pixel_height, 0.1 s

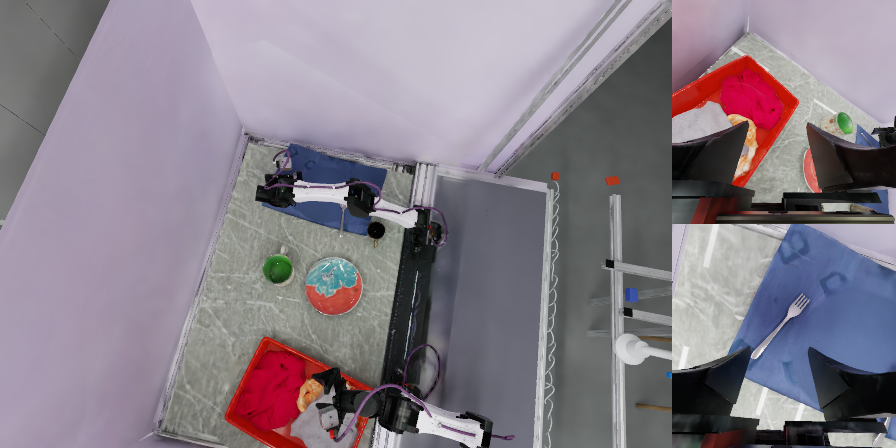R -193 1397 557, -7 69 72, 100 0 10, 85. L -54 1175 -154, -95 31 -1, -14 -40 91, 87. Camera 1460, 0 96 28, 100 0 0

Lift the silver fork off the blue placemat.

R287187064500499500501 L317392285
